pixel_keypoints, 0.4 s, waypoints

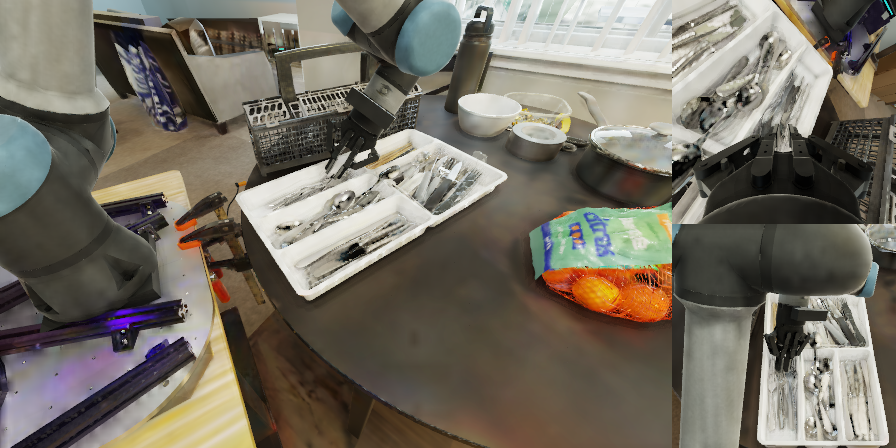R -1 -121 592, -54 72 44, -81 -59 -2, 15. Camera 382, -3 -71 -70

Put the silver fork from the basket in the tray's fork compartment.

R532325462507411467491393467
